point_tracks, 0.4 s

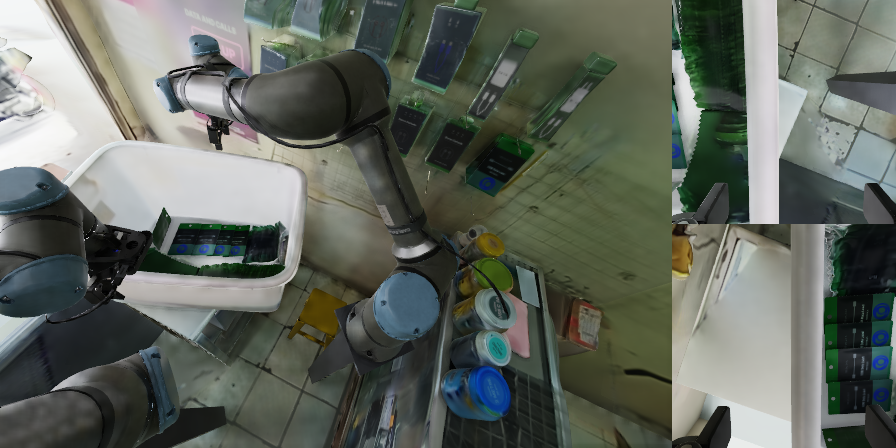R -411 -299 899, -18 57 80, -2 81 -59, 88. L -480 128 575, -18 58 80, -1 81 -59, 87. Camera 663, 19 -58 -80
0: (216.6, 111.2, 0.803)
1: (227.4, 133.4, 0.931)
2: (218.9, 151.5, 0.867)
10: (100.5, 254.1, 0.479)
11: (118.1, 301.5, 0.543)
12: (141.3, 258.2, 0.606)

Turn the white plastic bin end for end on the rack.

0: (217.6, 117.0, 0.813)
1: (228.1, 138.2, 0.941)
2: (219.9, 156.4, 0.877)
10: (110.8, 254.6, 0.497)
11: (126.6, 300.5, 0.561)
12: (148.4, 258.4, 0.624)
